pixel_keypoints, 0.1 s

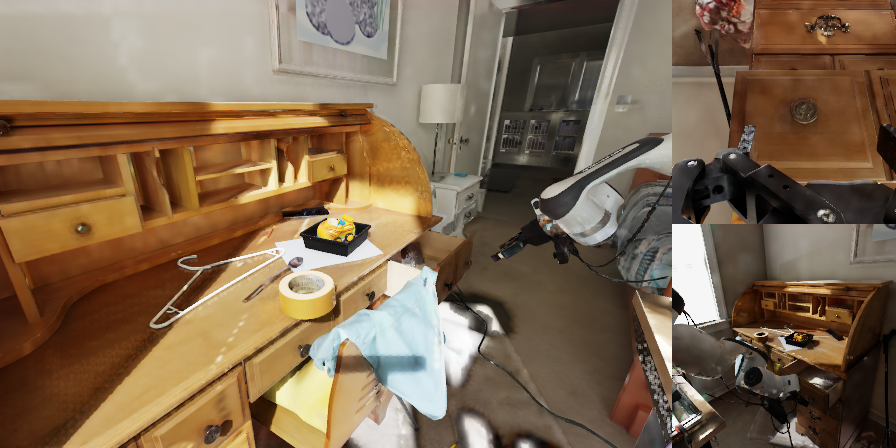R 531 100 1007, -50 54 67, -64 29 -71, 84. Camera 585, -2 -94 -35

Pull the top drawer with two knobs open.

R692518501663537504654556497
